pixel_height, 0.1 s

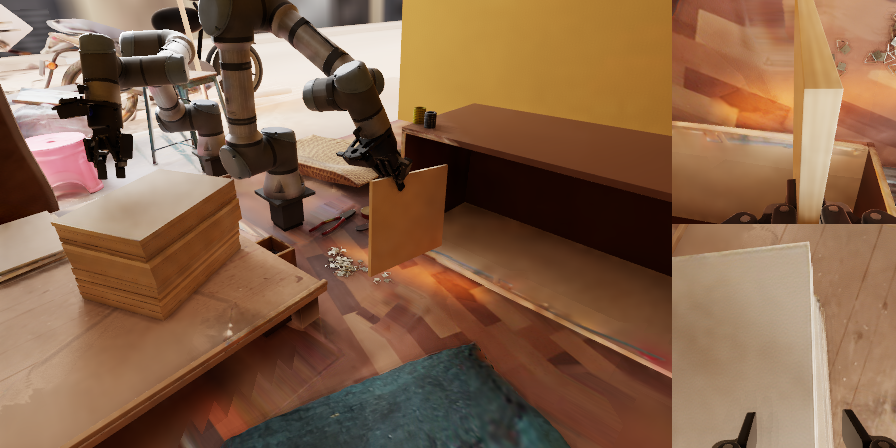R -560 356 901, 2 92 -39, -92 17 34, 61. L 145 420 934, 38 91 16, -67 15 72, 12. Camera 614, -2 49 87, 100 3 0

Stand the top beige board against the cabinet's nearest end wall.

R112176259500500500499 L404174192497501497488
